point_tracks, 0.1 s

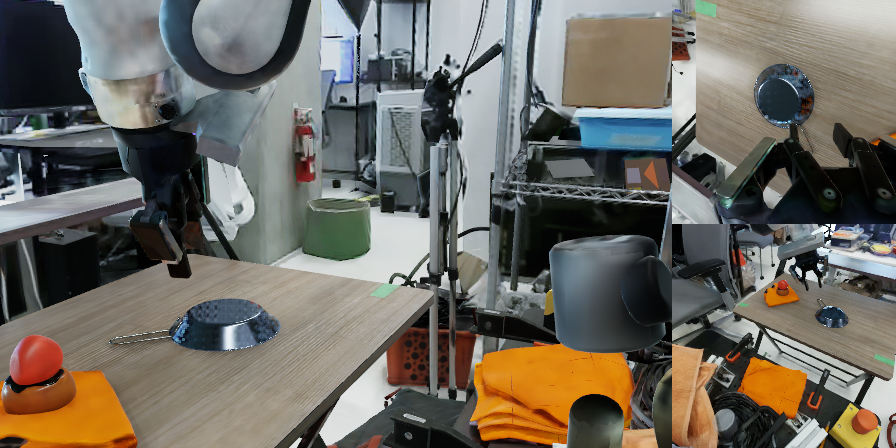R -157 31 705, 6 81 59, -14 59 -80, 45. Camera 320, 0 -97 -23
0: (162.3, 155.2, 0.635)
1: (196.6, 235.1, 0.731)
2: (176.7, 273.9, 0.679)

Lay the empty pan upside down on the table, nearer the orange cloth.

0: (169.4, 147.8, 0.627)
1: (200.9, 233.9, 0.720)
2: (180.8, 270.6, 0.666)
